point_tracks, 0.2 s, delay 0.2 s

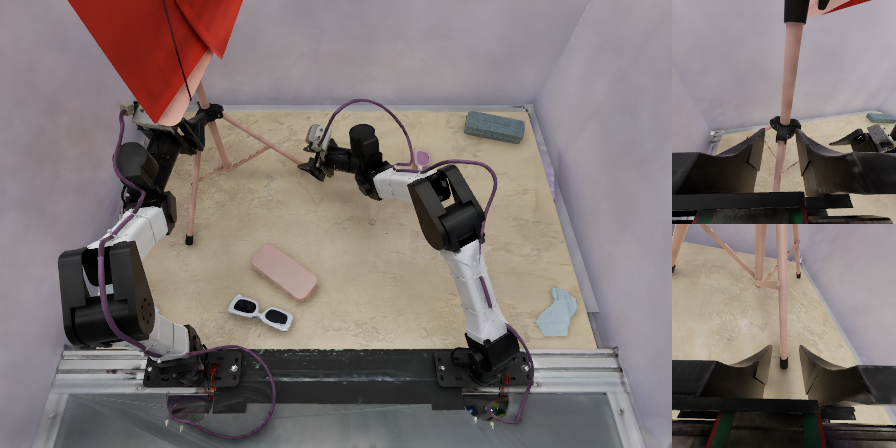R -81 -169 1079, -92 -21 33, 29 -94 19, 46. L -306 -228 881, 23 -92 32, 97 18 -17, 47. Camera 944, 0 -49 -87
0: (347.7, 165.9, 1.040)
1: (300.3, 169.7, 1.073)
2: (308.0, 146.2, 1.086)
10: (169.2, 165.1, 0.842)
11: (204.3, 117.1, 0.876)
12: (175.0, 112.7, 0.887)

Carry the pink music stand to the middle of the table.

0: (347.7, 165.9, 1.040)
1: (300.3, 169.7, 1.073)
2: (308.0, 146.4, 1.086)
10: (170.6, 162.0, 0.842)
11: (206.4, 113.6, 0.870)
12: (177.1, 107.6, 0.879)
